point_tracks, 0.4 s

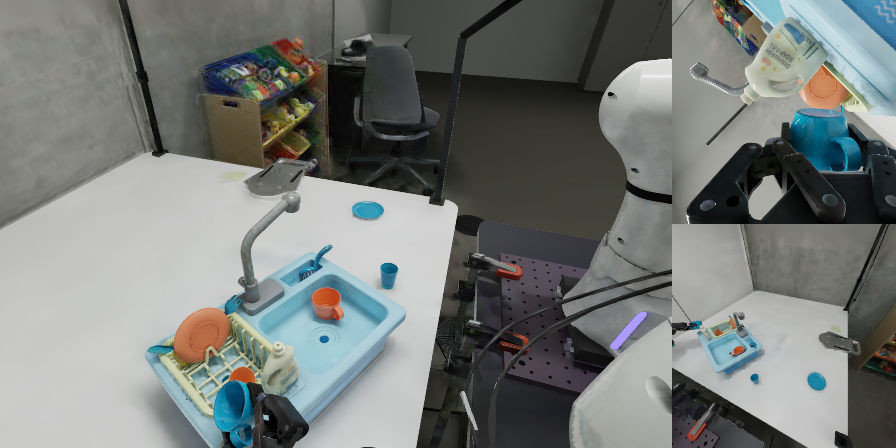R -119 232 491, -44 -42 79, -61 79 8, 55. Camera 640, 0 -82 -57
0: (270.8, 500.4, 0.396)
1: (259.3, 384.8, 0.488)
2: (224.3, 429.2, 0.494)

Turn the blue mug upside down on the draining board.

0: (271.0, 493.0, 0.392)
1: (237.1, 393.1, 0.479)
2: (247.3, 408.6, 0.498)
